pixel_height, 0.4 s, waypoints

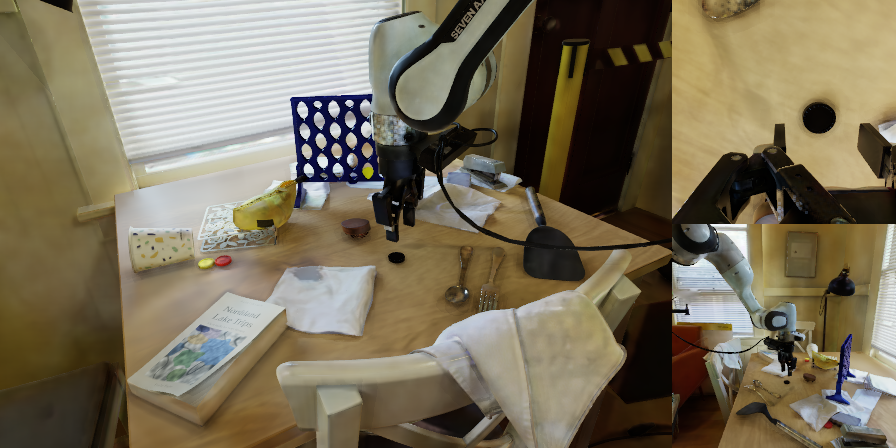R 89 387 677, 2 100 1, -59 2 -81, 58. Camera 451, -3 48 88, 100 7 0

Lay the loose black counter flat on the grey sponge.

R397243034499498502501
